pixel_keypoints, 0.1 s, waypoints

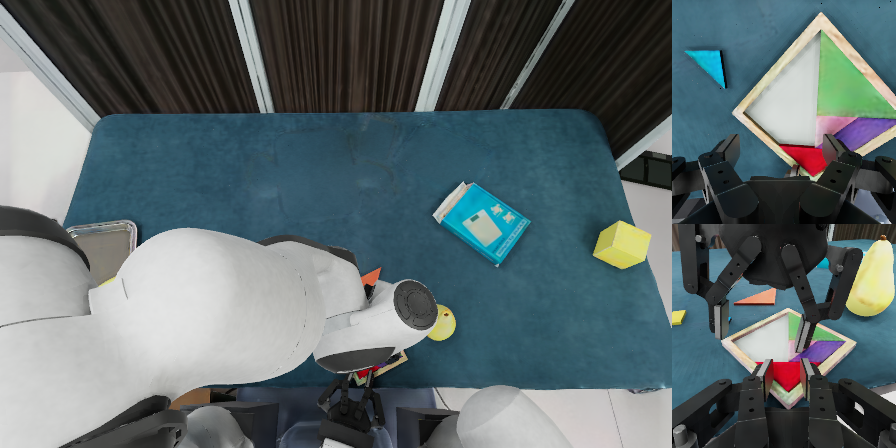R 49 312 780, 28 -62 73, 95 27 -14, 27. L 39 259 794, -21 46 86, 92 38 2, 74. Camera 866, -1 -40 -91

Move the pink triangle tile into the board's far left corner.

R508821522514731527533741528 L535667508541698508497673507
